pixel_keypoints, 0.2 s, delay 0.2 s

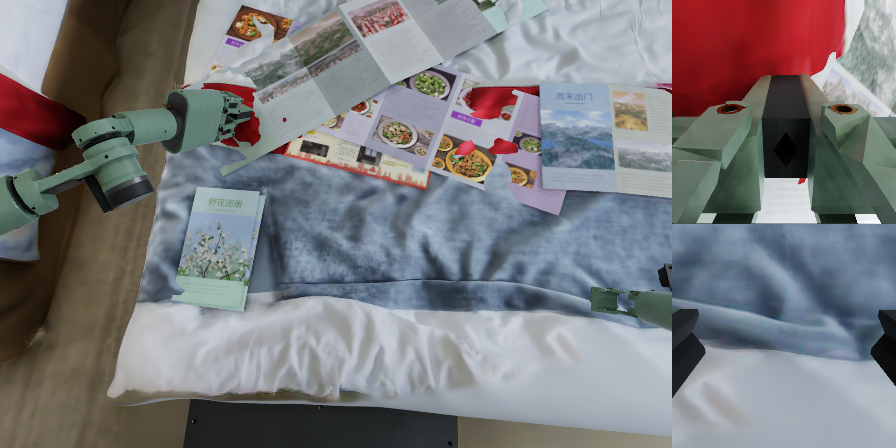R 431 109 624, 8 3 100, 99 6 -9, 75. L -183 -218 821, 36 -31 88, 34 -83 -44, 0. Camera 734, -6 -28 -96

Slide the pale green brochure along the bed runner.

R846630500754605500821613500 L356342505396328506393342505
